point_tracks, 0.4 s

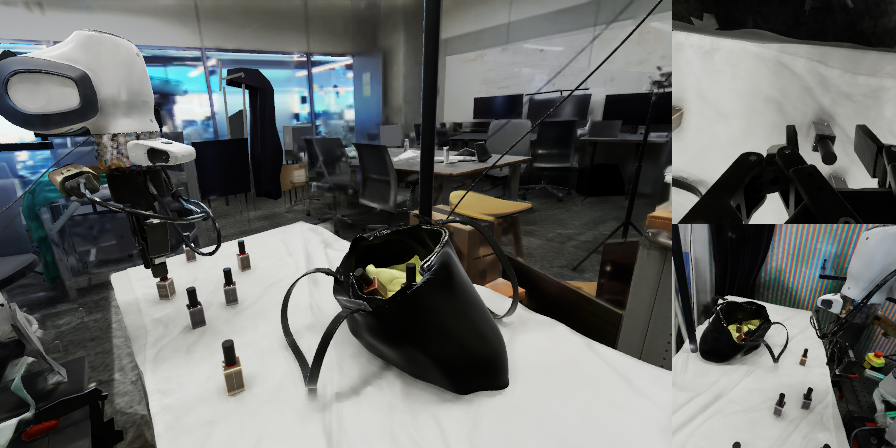R -303 70 570, 4 96 29, -68 -19 71, 46. Camera 389, -5 -95 -32
0: (139.8, 195.8, 0.535)
1: (160.9, 271.8, 0.546)
2: (149.2, 260.8, 0.593)

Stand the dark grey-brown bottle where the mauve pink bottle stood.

0: (137.9, 193.1, 0.534)
1: (160.4, 268.5, 0.550)
2: (148.2, 257.1, 0.596)
